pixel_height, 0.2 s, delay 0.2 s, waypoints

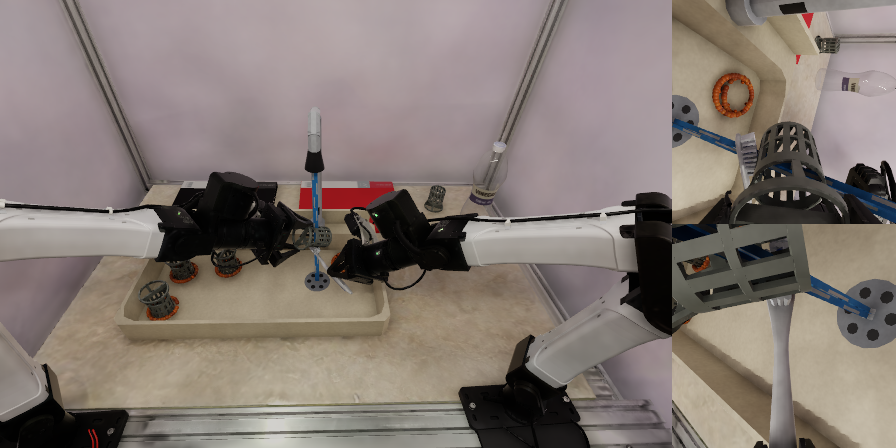R 12 500 423, -72 65 25, 69 64 34, 12. L -61 458 481, 71 50 50, 41 -86 28, 58. Camera 638, 2 66 75, 100 -2 0

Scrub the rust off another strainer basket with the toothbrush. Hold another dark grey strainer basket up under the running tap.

R337272135529474488488 L301237176499500501459
